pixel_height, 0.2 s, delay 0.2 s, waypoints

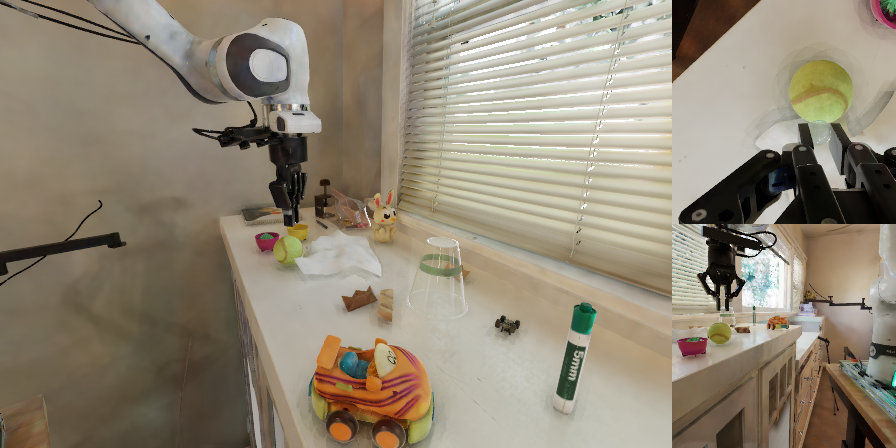R -92 173 644, -1 100 4, 27 -3 96, 19. Camera 281, 0 28 96, 100 1 0

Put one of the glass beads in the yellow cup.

R295209110495501499481
